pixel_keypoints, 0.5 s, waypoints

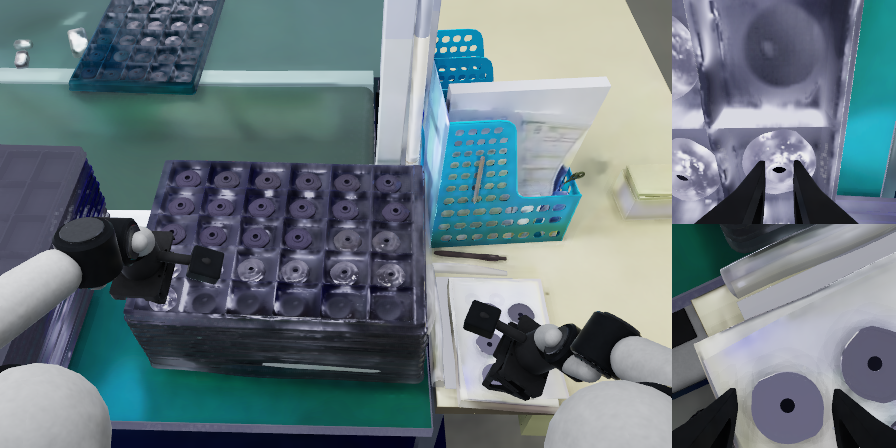R 241 221 974, -37 43 82, 44 -70 57, 50. L -257 102 939, 5 56 83, -7 83 -56, 15. Camera 949, -1 -64 -77

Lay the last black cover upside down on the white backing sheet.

R752661438662702417675643430 L303490449359581434363553434
